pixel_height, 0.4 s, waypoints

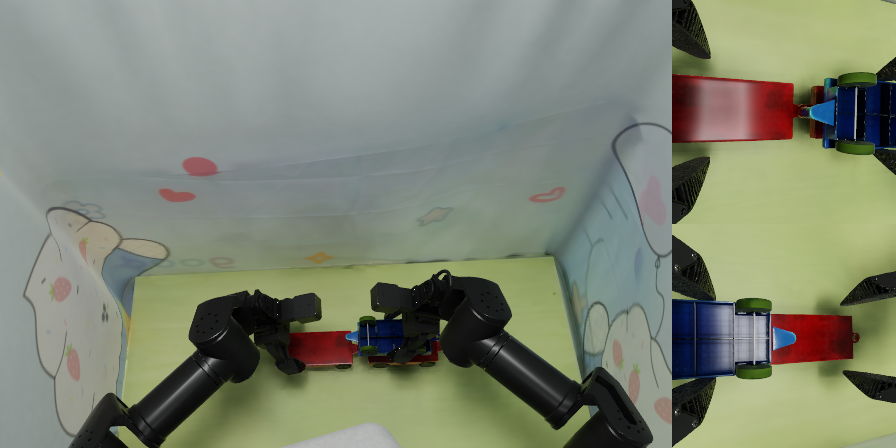R 84 1271 402, -41 91 -2, -2 2 100, 74. L -91 1304 399, 42 91 1, 5 -1 -100, 92. Camera 1376, -2 88 47, 100 2 0

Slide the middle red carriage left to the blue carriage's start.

R389338102502498495486 L305344069501502505499
